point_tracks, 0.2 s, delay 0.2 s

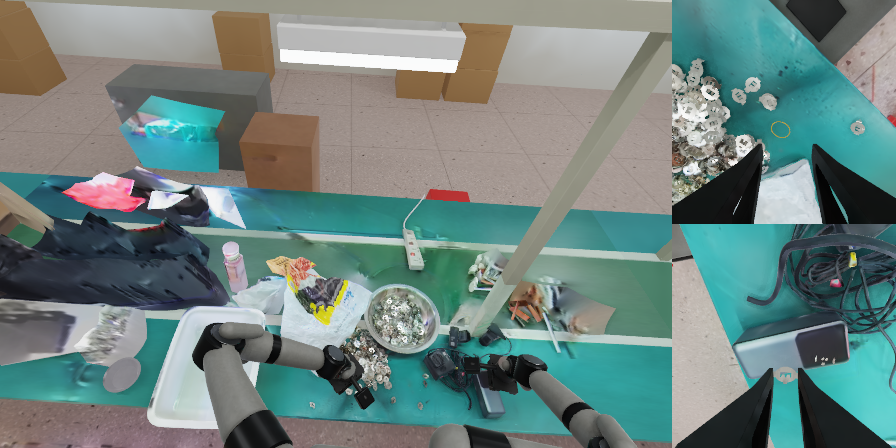R 477 489 1028, -3 71 70, 22 -68 70, 20. L 22 488 1036, -3 70 71, -80 41 -44, 40. Camera 1170, 3 -70 -71
0: (507.9, 368.2, 0.944)
1: (493.4, 391.4, 1.014)
2: (492.0, 378.1, 1.042)
10: (345.2, 367.7, 0.950)
11: (335.4, 389.5, 1.022)
12: (350.7, 377.4, 1.049)

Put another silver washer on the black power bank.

0: (515.5, 370.8, 0.948)
1: (500.2, 391.1, 1.024)
2: (499.8, 381.8, 1.043)
10: (359.7, 372.4, 0.959)
11: (348.4, 392.8, 1.033)
12: (365.2, 382.7, 1.055)
